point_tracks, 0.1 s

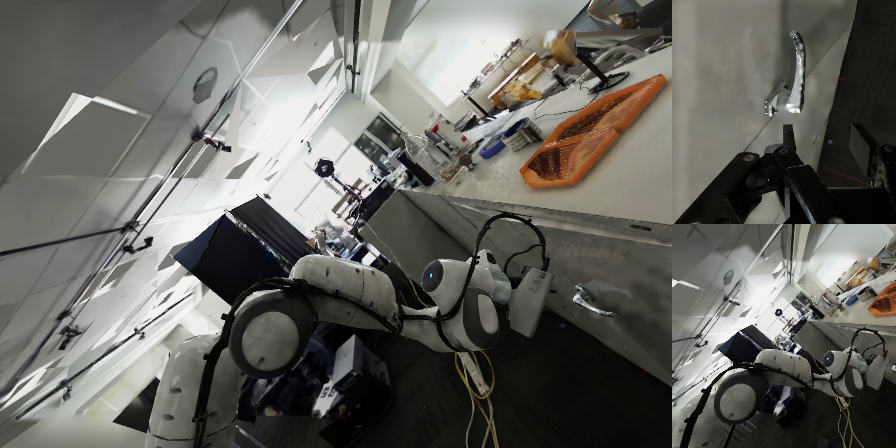R 517 186 660, 93 23 29, -26 96 10, 46. Camera 344, -76 -65 -8
0: (510.0, 292.2, 0.626)
1: (550.9, 287.0, 0.657)
2: (541.6, 312.0, 0.664)

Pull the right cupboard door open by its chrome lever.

0: (512.4, 289.8, 0.626)
1: (552.5, 284.2, 0.658)
2: (543.7, 309.7, 0.664)
